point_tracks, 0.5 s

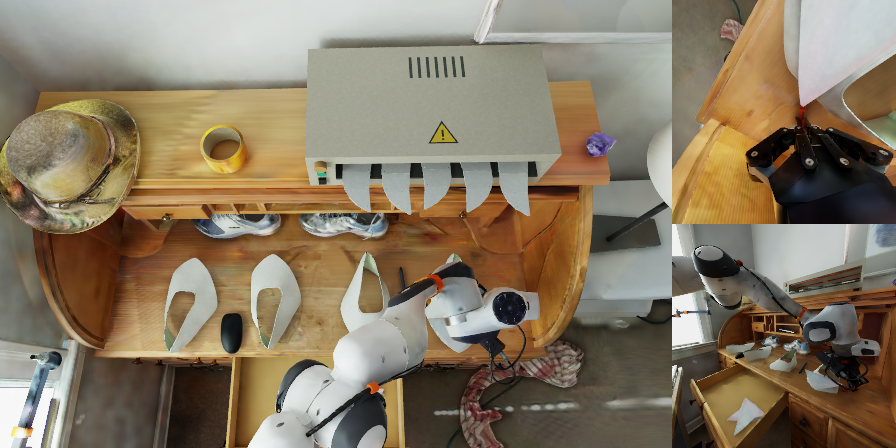R 434 222 1273, 22 15 96, -69 -68 26, 9. Camera 1435, -2 -34 -94
0: (497.1, 305.0, 1.157)
1: (496.1, 307.7, 1.269)
2: (488.0, 300.1, 1.276)

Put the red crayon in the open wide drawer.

0: (506.3, 298.9, 1.123)
1: (502.9, 301.5, 1.236)
2: (497.1, 296.2, 1.241)
